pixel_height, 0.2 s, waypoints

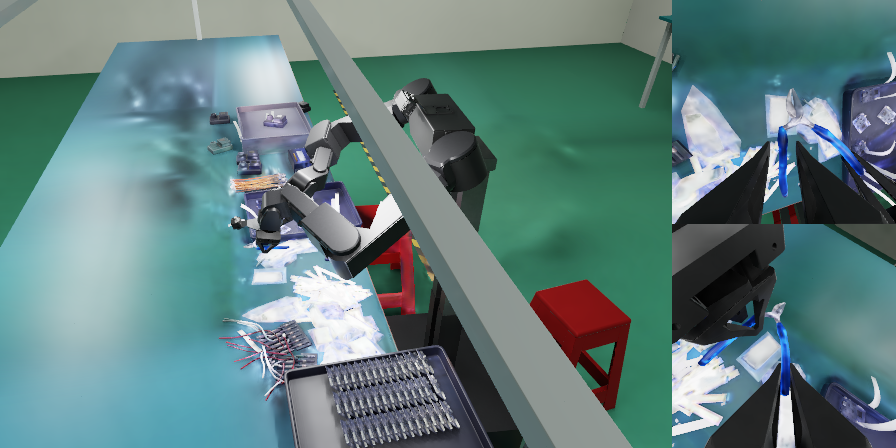R -197 900 1298, -59 67 -45, -71 -18 68, 9. L -208 913 1217, -21 96 19, -8 -21 98, 30. Camera 1048, 0 56 83, 100 0 0

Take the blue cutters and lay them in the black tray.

R273227145500502500491 L265246141500500500501
